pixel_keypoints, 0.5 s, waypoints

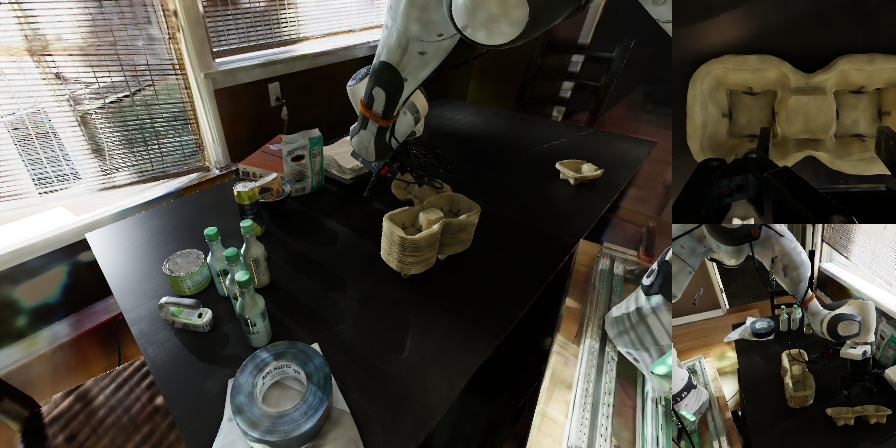R 218 -129 940, 49 55 68, -45 -51 74, 77. Camera 540, -4 -81 -58

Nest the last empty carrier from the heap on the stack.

R573412553596467547573444549
